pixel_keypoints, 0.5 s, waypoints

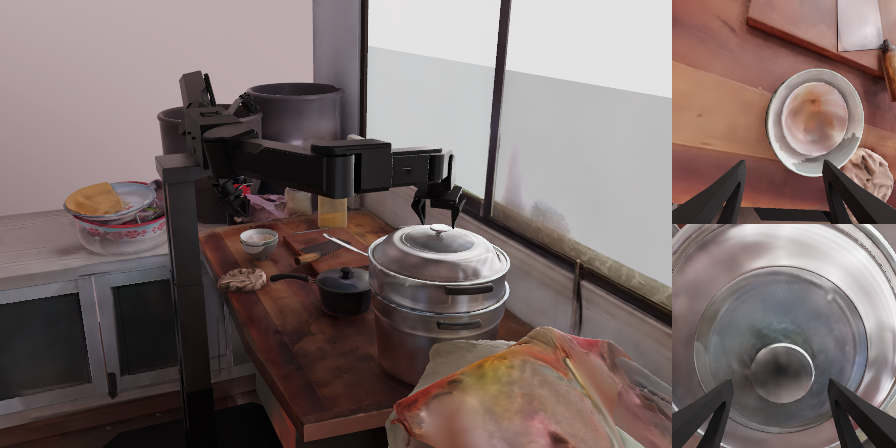R 253 -4 1559, 10 83 54, 92 13 -37, 72. L -347 -35 2332, 46 83 32, 57 0 -82, 59. Camera 923, 0 -94 -34

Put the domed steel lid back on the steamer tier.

R601413482582474485622481483 L390445500413486498401486502
